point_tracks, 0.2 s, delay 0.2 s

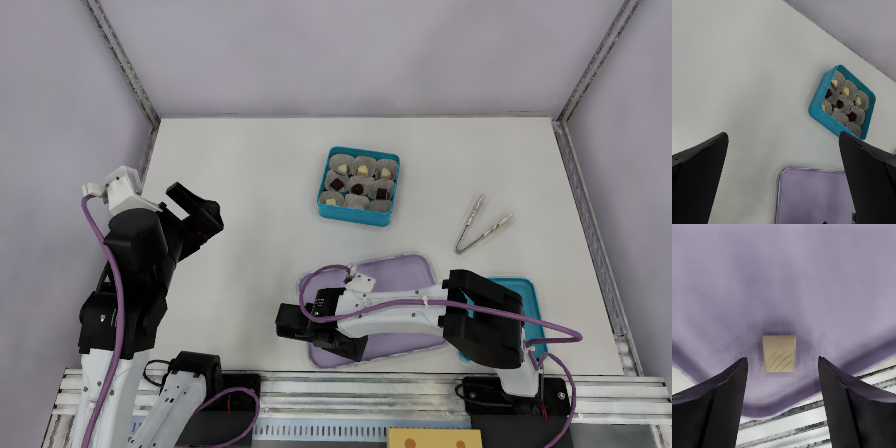R 13 245 942, 18 17 97, 92 31 -22, 55. L -245 -10 770, -7 -61 79, 84 -47 -29, 86. Camera 965, -3 -50 -86
0: (331.3, 347.2, 0.826)
1: (325.5, 335.4, 0.950)
2: (359.1, 348.7, 0.934)
10: (177.1, 266.3, 0.676)
11: (215.5, 202.9, 0.755)
12: (168.8, 232.2, 0.786)

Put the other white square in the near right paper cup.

0: (331.6, 344.5, 0.830)
1: (325.1, 333.1, 0.954)
2: (358.9, 346.2, 0.938)
10: (177.1, 266.3, 0.676)
11: (215.5, 202.9, 0.755)
12: (168.8, 232.2, 0.785)
